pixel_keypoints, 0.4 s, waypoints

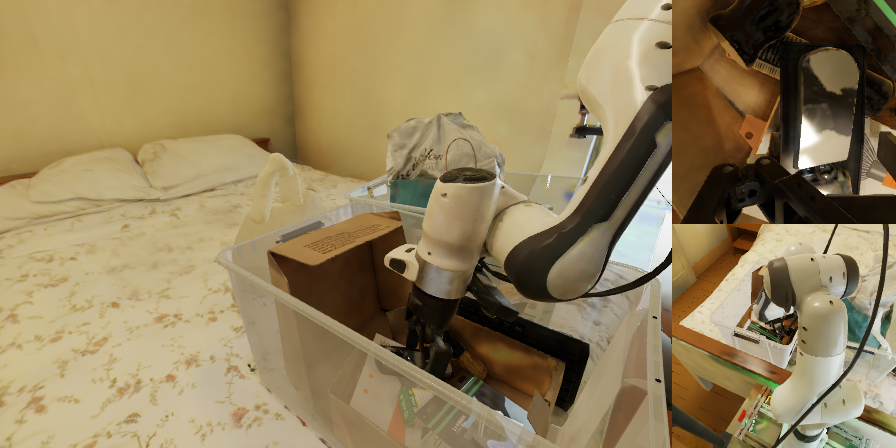R 143 244 578, -10 90 42, 7 43 -90, 73. Camera 449, -2 -91 -41

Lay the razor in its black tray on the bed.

R588633513567677518580746515
